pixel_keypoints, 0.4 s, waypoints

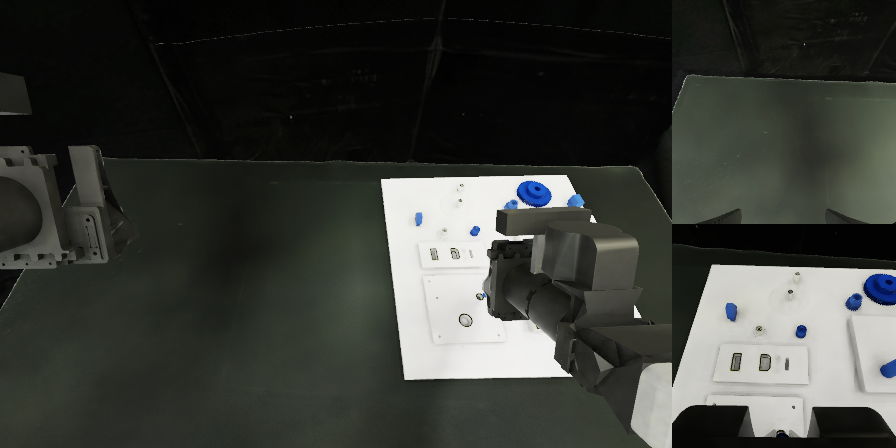R 234 98 510, -1 -22 97, 100 -4 0, 10. L -260 11 365, 1 -25 97, 100 -2 -2, 73. Camera 539, -2 -56 -83

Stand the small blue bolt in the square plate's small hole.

R694659525643602521655602521 L151582501
